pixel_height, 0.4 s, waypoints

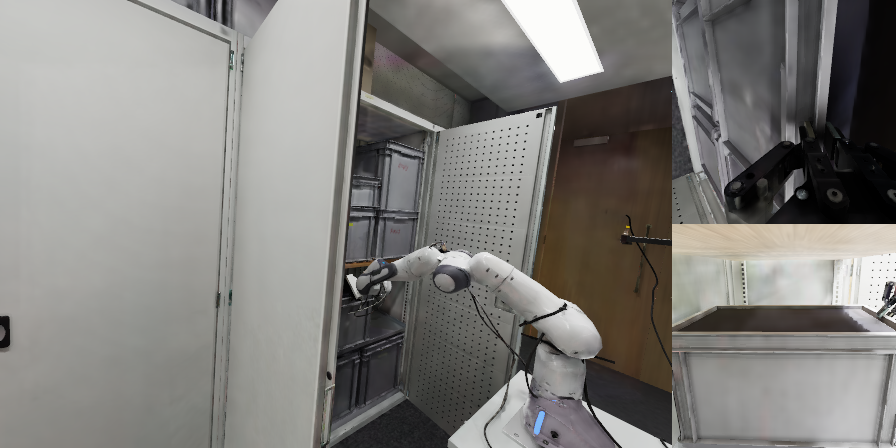R 135 531 1368, -37 77 52, -45 -64 62, 15. Camera 854, 1 8 100, 100 -9 0

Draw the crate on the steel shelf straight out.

R355297338502500501485
